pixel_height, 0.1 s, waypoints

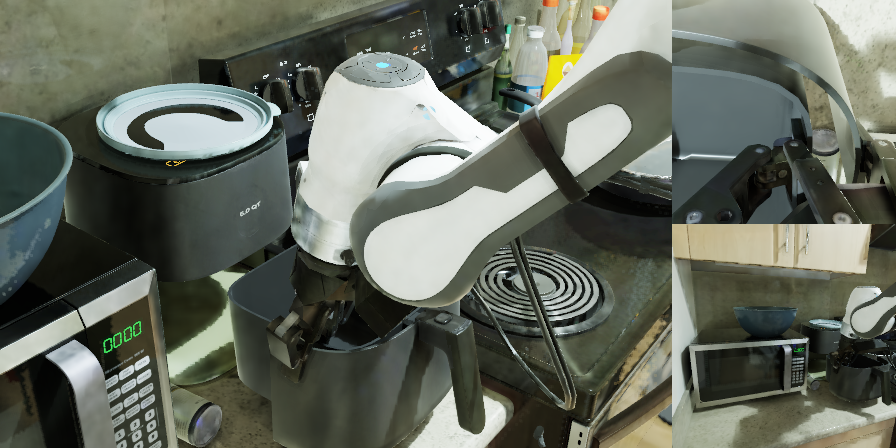R -33 538 681, -20 97 15, -57 1 -82, 36. Camera 648, 0 48 88, 100 0 0

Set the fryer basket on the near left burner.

R312339135502498499465
